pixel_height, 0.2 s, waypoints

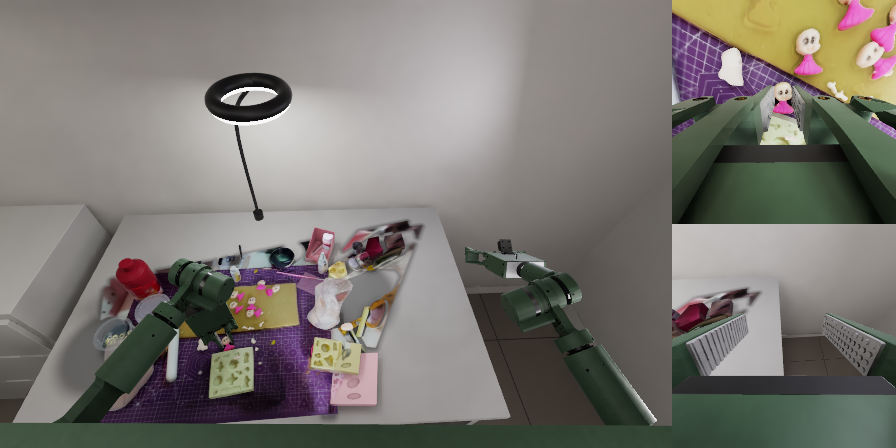R 428 732 556, 3 66 75, 100 -2 -2, 85. L -302 887 356, 0 100 0, 84 0 54, 22. Base. Camera 905, 1 74 67, 100 -1 0

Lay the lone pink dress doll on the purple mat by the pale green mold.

R483251174 L225340020500500500497 B500500500
